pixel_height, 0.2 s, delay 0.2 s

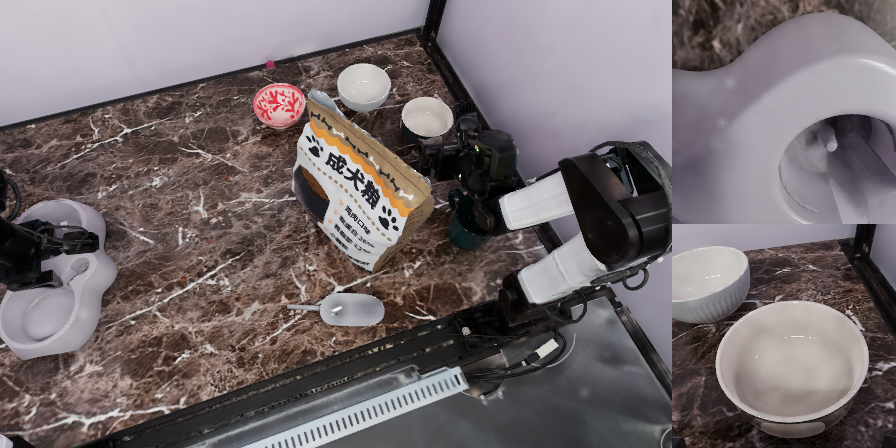R 222 708 532, -27 39 88, 96 9 25, 93. L -511 753 274, 8 100 1, 27 -1 -96, 63. Camera 790, 1 90 44, 100 -1 0

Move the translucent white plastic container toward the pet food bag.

R443140087500499500483 L052265049500500499501
